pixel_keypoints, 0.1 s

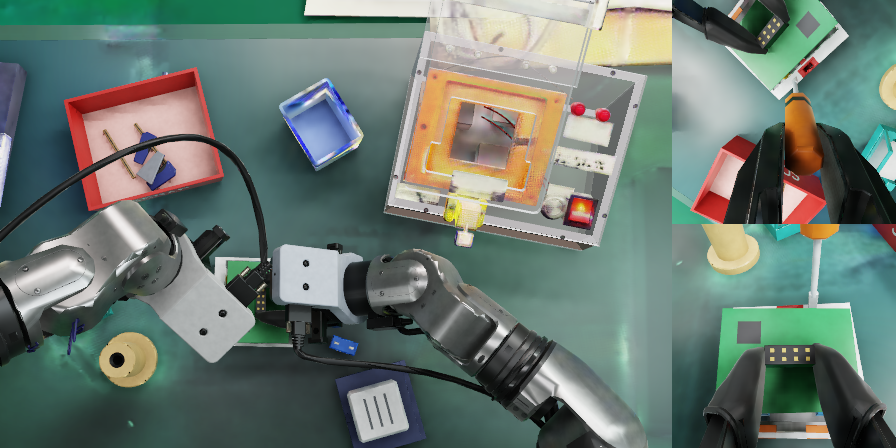R -70 73 813, -86 14 49, -1 -97 26, 26. L -127 44 741, 13 17 98, -72 70 -2, 17. Camera 859, 1 -15 -99

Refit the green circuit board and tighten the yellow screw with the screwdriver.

R538596507429625513430595504 L309554512346593510362571510
